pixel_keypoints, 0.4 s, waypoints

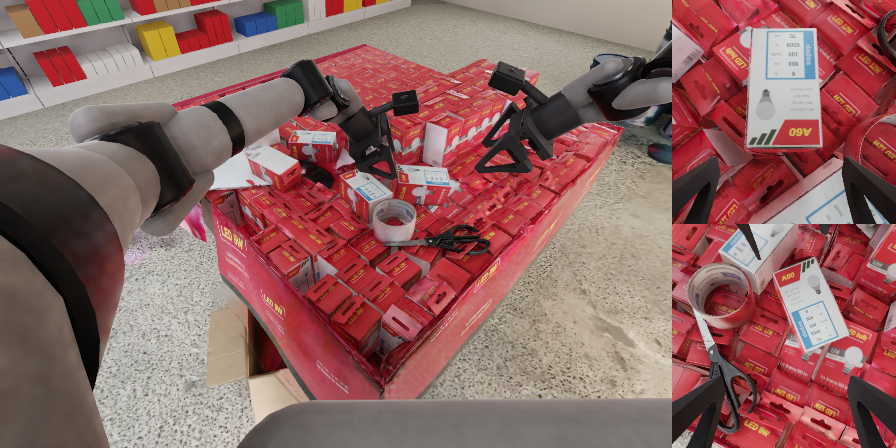R 253 -118 558, -57 33 75, 42 -67 61, 77. L 108 -125 658, 64 52 57, -5 76 -65, 78. Base. Camera 500, -1 -69 -73

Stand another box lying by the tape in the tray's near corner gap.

R726333500645421497653373503 L526366540563450532560401536 B500500500
